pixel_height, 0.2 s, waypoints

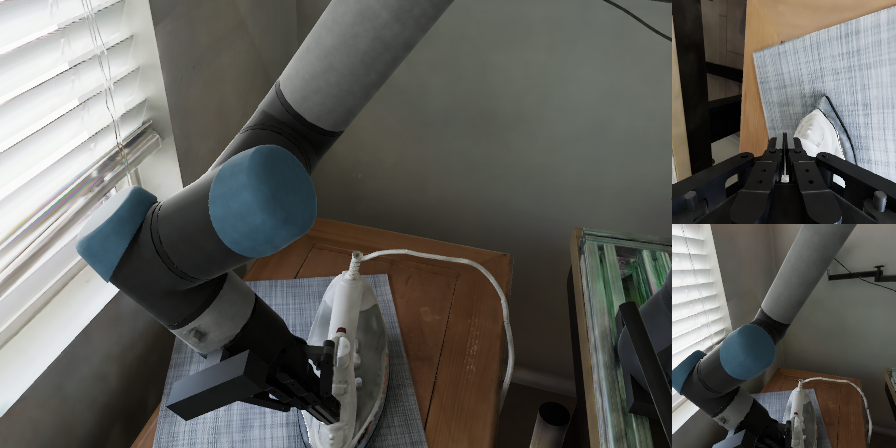R -12 509 379, 59 81 -1, -81 58 10, 1. Camera 621, 0 58 81, 100 0 0

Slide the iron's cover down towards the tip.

R328411101500500499499
